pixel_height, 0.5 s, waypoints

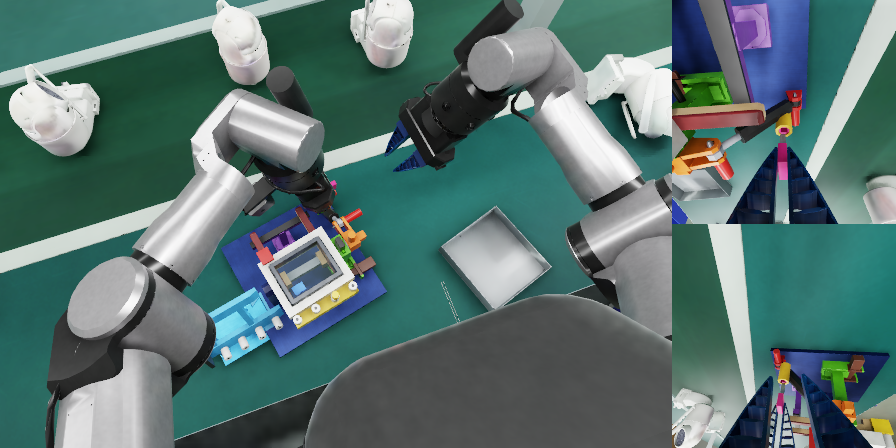R 103 731 379, -46 89 -6, 47 19 -86, 28. L -26 754 332, 18 98 11, -48 -1 88, 9. Camera 878, 0 94 33, 100 0 0

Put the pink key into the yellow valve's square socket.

R394160147500500500499 L321191118500499499491
